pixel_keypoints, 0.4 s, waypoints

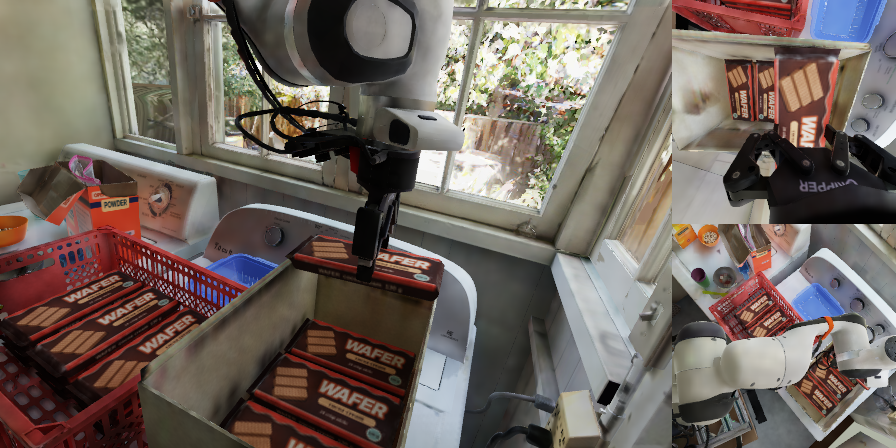R 50 58 458, -10 93 36, 36 -30 88, 76. Camera 482, 11 -92 -38

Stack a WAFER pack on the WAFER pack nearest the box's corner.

R548431508527568555539543477
